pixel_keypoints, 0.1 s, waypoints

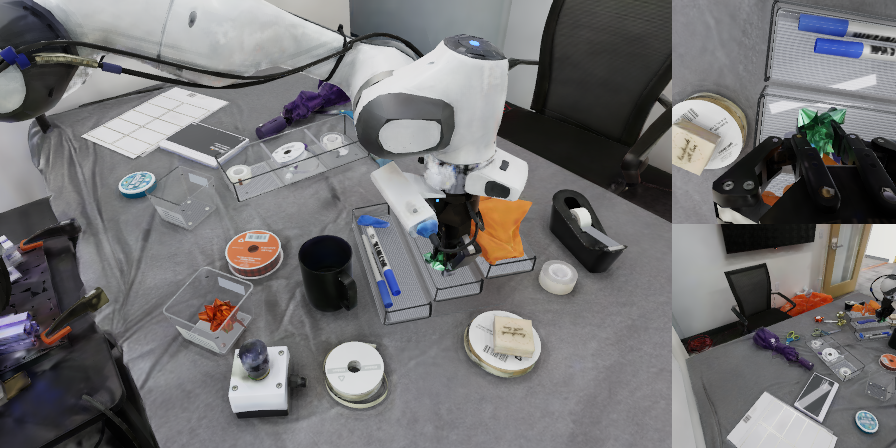R 172 61 733, 5 75 66, -31 -62 72, 29. Camera 601, -6 -75 -66

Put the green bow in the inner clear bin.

R614470500609563515604550487
